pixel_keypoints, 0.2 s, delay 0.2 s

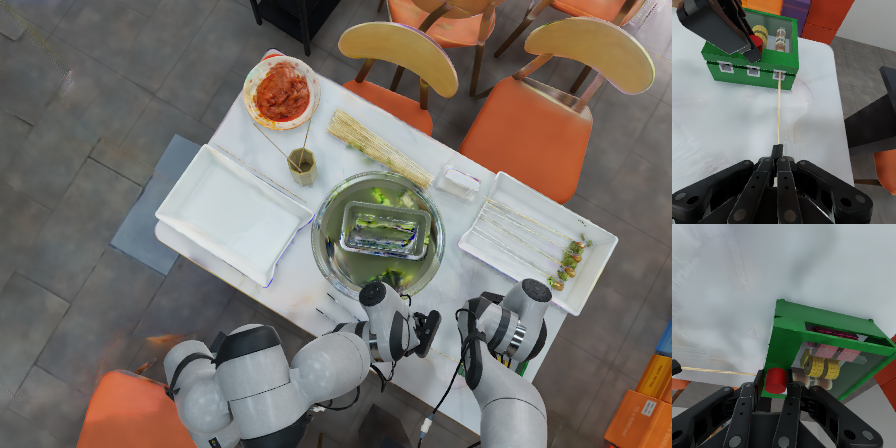R 403 358 1357, -11 60 79, 97 23 -3, 33. L 239 338 1389, 45 51 74, -44 84 -31, 2. Camera 1475, 0 -14 -99

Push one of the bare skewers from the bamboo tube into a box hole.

R659667504636692504652696504 L577659505589685506591678505
